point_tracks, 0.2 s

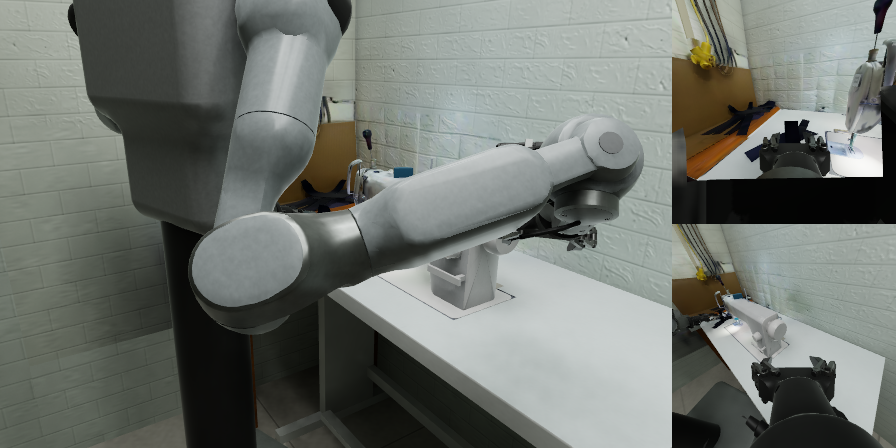R 320 34 782, 20 32 93, 97 9 -23, 89. L -52 -24 1425, 63 0 77, 76 18 -62, 60. Camera 483, 0 -95 -31
0: (553.9, 221.3, 0.671)
1: (501.6, 242.1, 0.795)
2: (575.0, 249.1, 0.770)
10: (288.4, 215.0, 1.332)
11: (328.2, 218.0, 1.400)
12: (307.9, 213.2, 1.449)

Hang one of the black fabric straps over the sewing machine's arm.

10: (290.4, 215.4, 1.339)
11: (329.8, 218.2, 1.407)
12: (309.5, 213.4, 1.456)
